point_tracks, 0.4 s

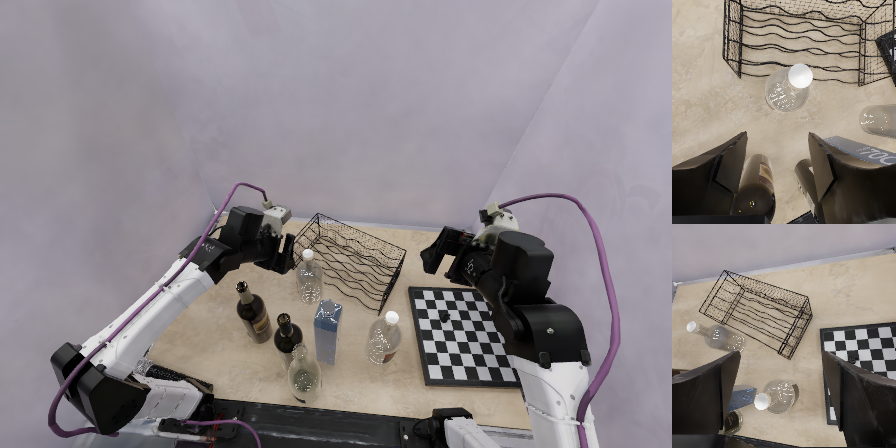R 238 73 586, -10 -39 92, 96 22 19, 88. L -148 95 732, 40 1 92, 88 26 -39, 64. Camera 873, 3 -70 -72
0: (475.6, 290.6, 0.476)
1: (422.2, 252.1, 0.576)
2: (465.2, 261.7, 0.596)
10: (251.9, 263.8, 0.622)
11: (294.6, 263.4, 0.716)
12: (270.0, 253.8, 0.748)

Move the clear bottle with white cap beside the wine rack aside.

10: (268.4, 262.1, 0.646)
11: (306.3, 266.9, 0.740)
12: (283.2, 253.4, 0.772)
